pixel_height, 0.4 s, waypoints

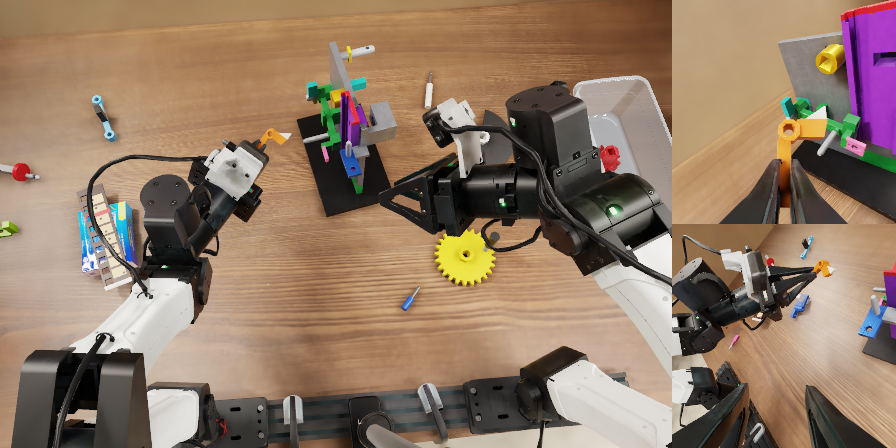R 68 584 272, -83 51 23, 52 55 65, 36. L -118 699 394, 48 17 86, 80 32 -51, 7. Camera 891, -1 93 37, 100 1 0

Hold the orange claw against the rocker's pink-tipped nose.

R396193310500499501499 L293160242523542507493
